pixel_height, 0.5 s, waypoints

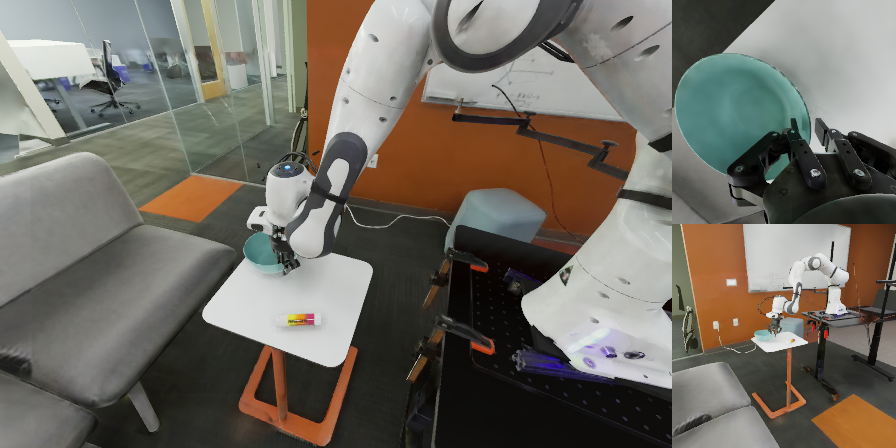R -127 563 507, -11 99 12, 60 16 -79, 31. Camera 608, 3 61 79, 100 -5 0

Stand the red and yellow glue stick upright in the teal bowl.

R284261083501505496531
